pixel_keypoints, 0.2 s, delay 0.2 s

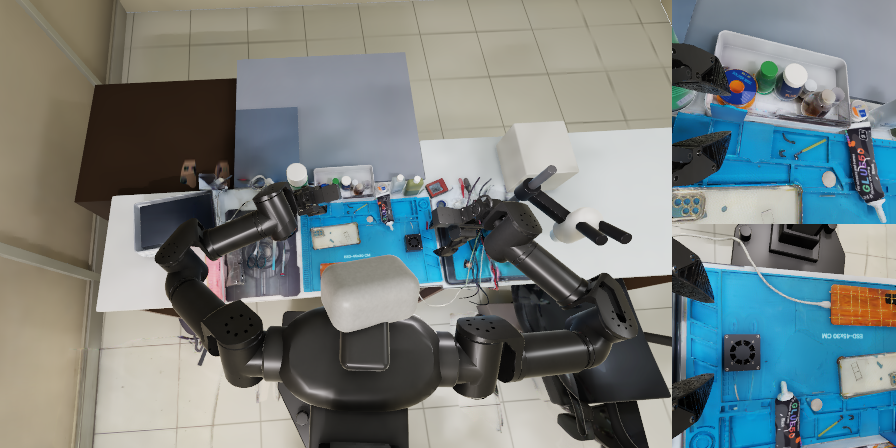R 304 50 1153, -35 33 88, -8 -94 32, 71. L -43 -82 1246, 35 -9 93, 23 97 1, 36. Camera 1230, 1 -32 -95

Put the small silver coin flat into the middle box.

R620506500598547499594501501 L474469496490477496488457496
